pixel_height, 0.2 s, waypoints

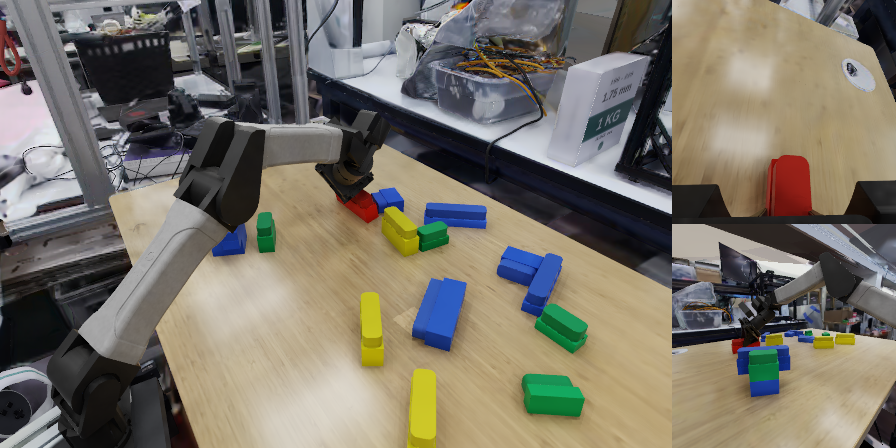R 10 474 835, -22 59 78, 76 -40 51, 30. Camera 514, -3 55 83, 100 5 0

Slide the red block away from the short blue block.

R346189056496507501470
